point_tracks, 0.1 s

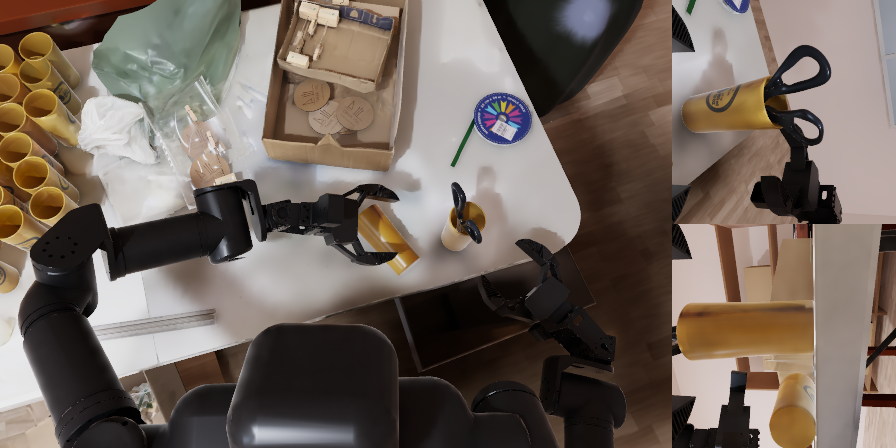R 288 53 1073, -66 -71 22, -75 63 -20, 94. L 122 7 1073, 95 9 29, -4 99 -15, 94. Camera 1138, 0 -30 -95
0: (542.2, 301.6, 1.047)
1: (514.9, 232.9, 1.085)
2: (471.5, 273.2, 1.062)
10: (340.4, 222.2, 1.039)
11: (402.1, 258.8, 1.065)
12: (403.7, 197.4, 1.082)

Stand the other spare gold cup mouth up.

0: (542.1, 301.6, 1.047)
1: (514.8, 233.0, 1.085)
2: (471.5, 273.1, 1.062)
10: (336.2, 208.5, 1.036)
11: (390.5, 253.3, 1.072)
12: (400.5, 192.6, 1.086)
